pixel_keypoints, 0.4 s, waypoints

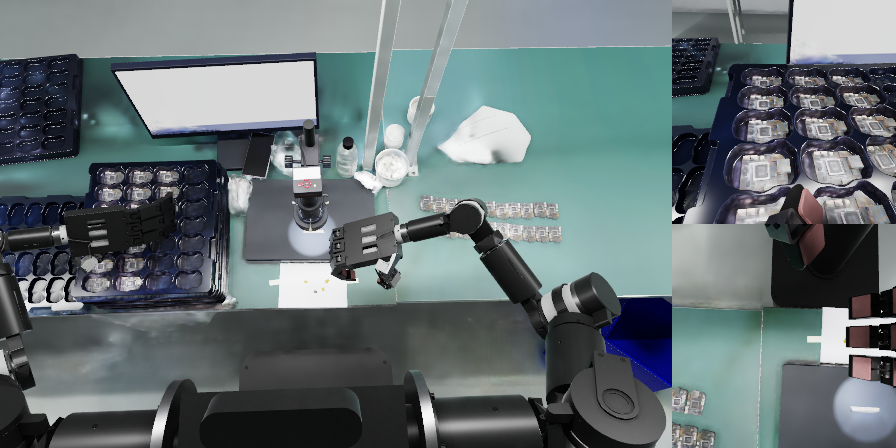R 92 131 1278, -28 93 23, -48 -34 81, 74, tips -31 89 163, -12 167 191, -17 191 168, -15 210 139. L -578 12 1342, 28 53 80, -54 78 -32, 117, tips -31 -92 164, 52 -216 210, 49 -244 186, 47 -261 153. Camera 1466, 1 -34 -94

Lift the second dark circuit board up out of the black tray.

R549511500546588500526564500t500500500i500500500m500500500r500500500 L259471503272536503305480501t500500500i501500500
